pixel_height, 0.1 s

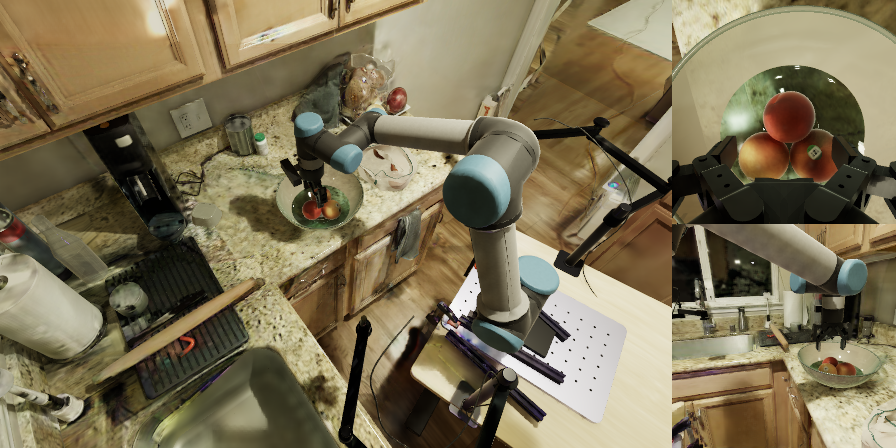R -72 901 771, 0 100 1, -49 -1 87, 85. Camera 1017, 0 81 59, 100 0 0

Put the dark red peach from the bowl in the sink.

R311197108500493500500
